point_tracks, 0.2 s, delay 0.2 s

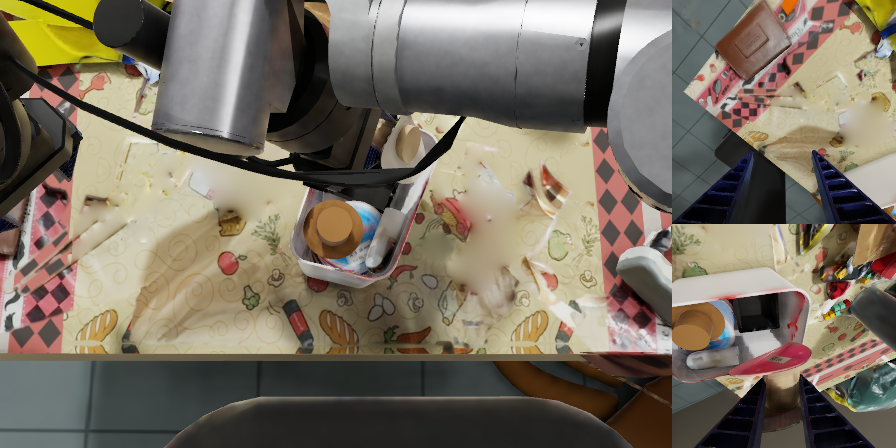R 42 -80 721, 31 9 95, 32 -95 -2, 30. L -259 -24 691, -10 17 98, 69 -70 19, 57. Camera 858, 4 -23 -97
0: (342.8, 105.5, 0.607)
1: (374.2, 162.0, 0.721)
2: (391.7, 109.3, 0.721)
10: (-8.0, 162.1, 0.573)
11: (70.7, 166.0, 0.698)
12: (3.1, 227.1, 0.683)

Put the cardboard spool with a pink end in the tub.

0: (342.5, 121.5, 0.633)
1: (376.3, 155.4, 0.748)
2: (383.0, 135.1, 0.747)
10: (-7.9, 162.3, 0.573)
11: (70.4, 166.3, 0.698)
12: (3.4, 226.9, 0.683)
